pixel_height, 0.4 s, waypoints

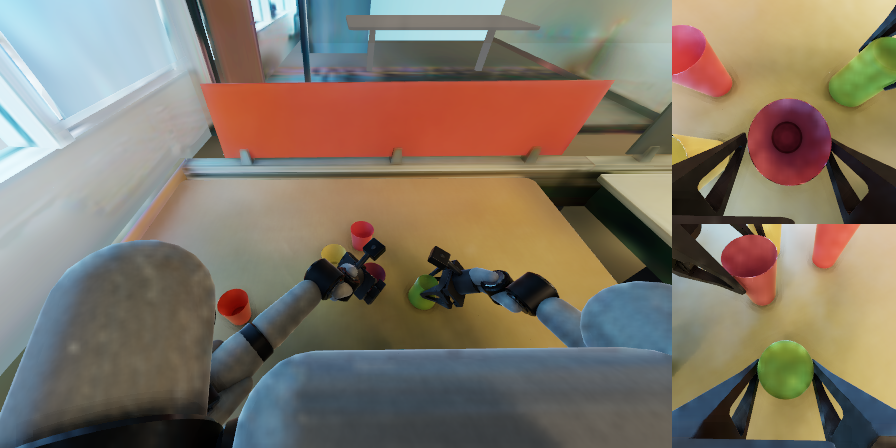R 252 617 363, -57 75 32, 49 0 87, 60. L 91 620 392, 50 75 44, 66 1 -76, 88. Base. Camera 683, 0 72 70, 100 0 0

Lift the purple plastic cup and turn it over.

R428286067501500501516 L369277064500500500485 B500500500
